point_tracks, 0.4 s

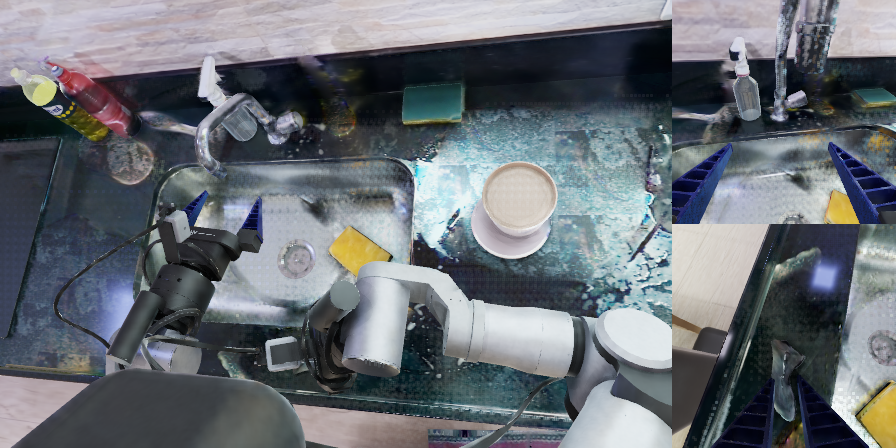R -32 219 856, -35 41 84, -18 -91 37, 25. L -177 -43 883, 28 -83 48, 93 11 -35, 103. Camera 1005, -27 -31 -91
0: (343.1, 342.0, 0.755)
1: (319.0, 372.7, 0.847)
2: (314.3, 344.9, 0.864)
10: (201.3, 260.3, 0.825)
11: (262.8, 202.3, 0.861)
12: (199.6, 195.1, 0.904)

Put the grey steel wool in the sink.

0: (336.2, 338.4, 0.724)
1: (310.9, 365.7, 0.819)
2: (307.7, 346.0, 0.830)
